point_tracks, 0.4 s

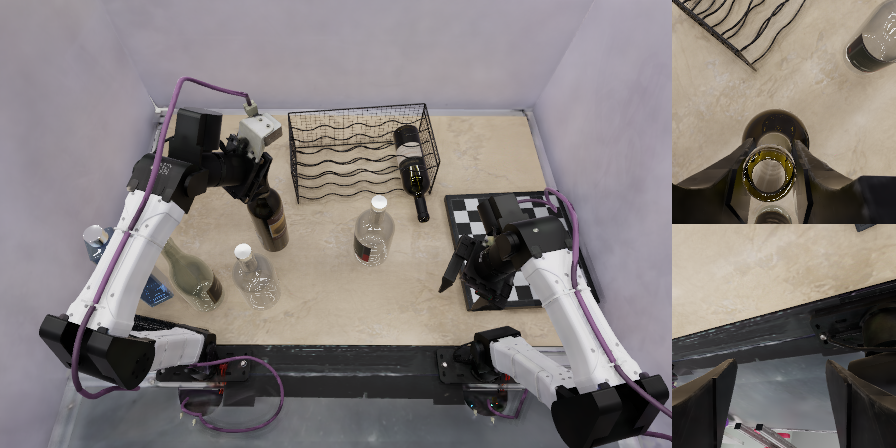R 249 141 817, -16 39 91, 87 49 -6, 70. L -148 -82 800, 51 -15 85, 71 62 -32, 28. Camera 949, 0 -48 -88
0: (490.5, 278.4, 0.708)
1: (440.4, 283.3, 0.820)
2: (480.2, 306.1, 0.814)
10: (213.6, 186.5, 0.698)
11: (268.5, 189.2, 0.792)
12: (252.5, 174.7, 0.807)

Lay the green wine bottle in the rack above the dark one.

0: (490.5, 278.4, 0.708)
1: (440.1, 283.2, 0.820)
2: (480.5, 306.2, 0.814)
10: (235.5, 188.5, 0.661)
11: (289.9, 183.6, 0.751)
12: (283.3, 176.7, 0.758)
